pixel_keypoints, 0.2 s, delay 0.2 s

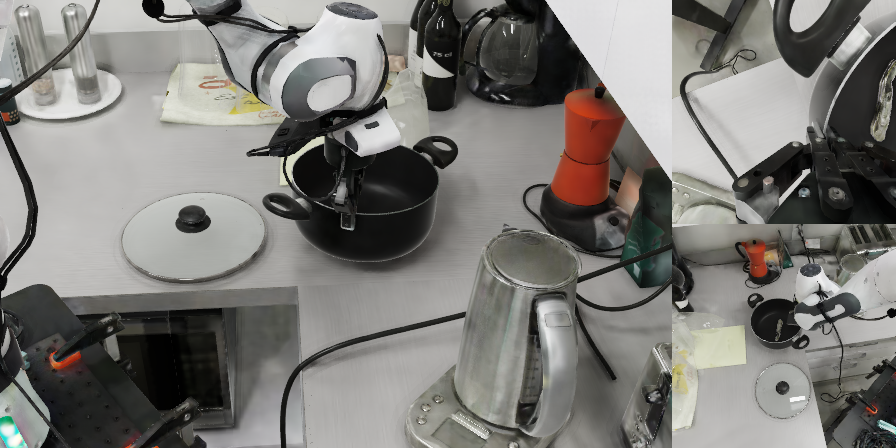R 20 -5 1326, -1 80 60, 27 -57 78, 4. Camera 911, 0 -80 -60

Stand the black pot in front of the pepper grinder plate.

R514336467511447470515437468
